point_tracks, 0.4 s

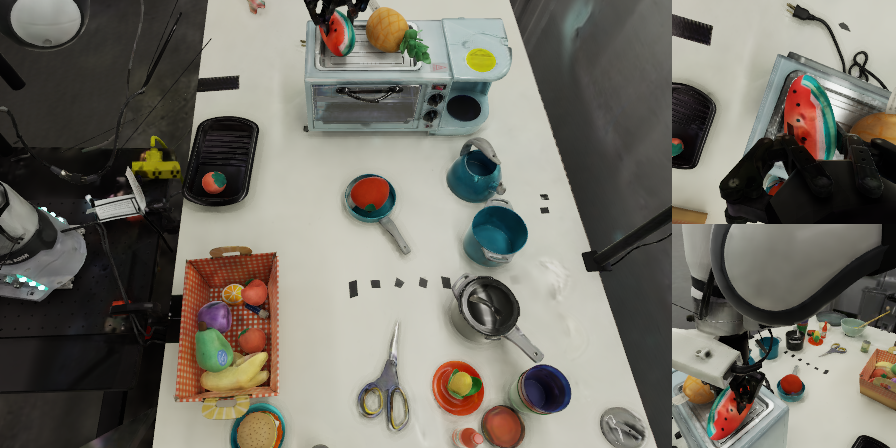R 5 -419 967, 0 36 93, 93 -34 13, 49. Camera 919, 0 -45 -89
0: (338.4, -21.3, 0.855)
1: (323.0, 32.0, 0.962)
2: (353.4, 22.9, 0.971)

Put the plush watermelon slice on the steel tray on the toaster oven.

0: (342.6, -16.8, 0.863)
1: (336.0, 34.2, 0.971)
2: (349.0, 30.5, 0.975)
